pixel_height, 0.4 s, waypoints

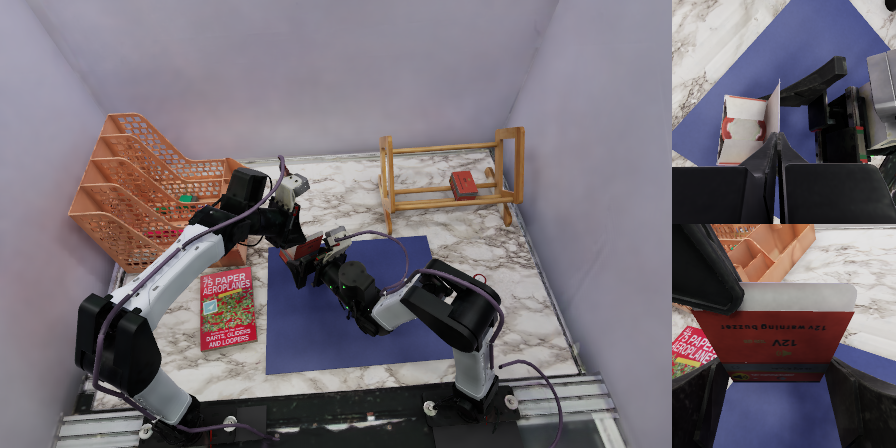R -88 825 467, -63 5 77, 75 27 60, 82. L -91 742 471, 68 62 39, 66 -29 -69, 1. Camera 934, -1 83 56, 100 2 0

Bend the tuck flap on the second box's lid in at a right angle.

R306257107500501499488 L299237178465486471499
